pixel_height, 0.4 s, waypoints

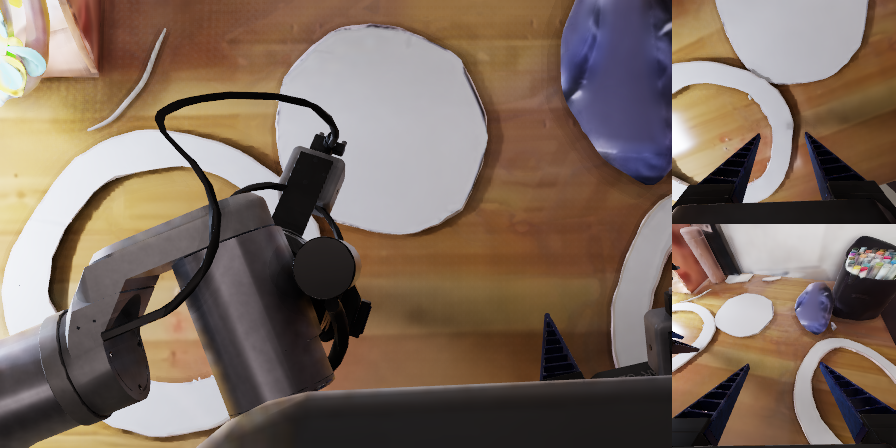R 219 769 123, -17 57 80, 97 -1 22, 103. L -33 843 153, 9 97 25, 95 0 -33, 67. Camera 876, 0 97 24, 100 0 0

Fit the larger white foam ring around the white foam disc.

L298294010500500500499
